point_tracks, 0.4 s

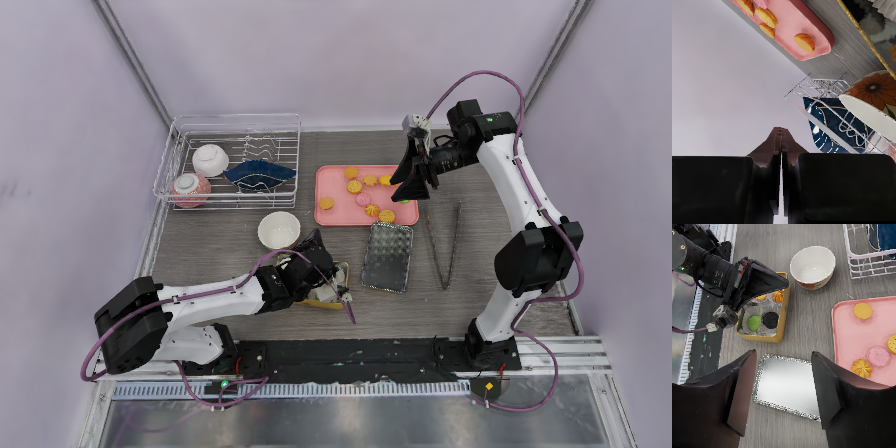R 132 -82 810, -92 27 28, 0 -73 68, 50. L -47 29 913, 31 -41 86, -75 45 48, 1. Camera 944, -2 -50 -86
0: (451.1, 170.2, 0.776)
1: (397.8, 197.8, 0.786)
2: (394.2, 176.7, 0.834)
10: (297.9, 259.4, 0.810)
11: (314.1, 237.5, 0.918)
12: (320.2, 233.9, 0.908)

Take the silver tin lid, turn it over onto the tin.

0: (451.2, 170.0, 0.776)
1: (397.9, 197.5, 0.786)
2: (394.4, 176.6, 0.834)
10: (315.1, 253.5, 0.819)
11: (331.3, 244.0, 0.935)
12: (340.3, 235.5, 0.920)
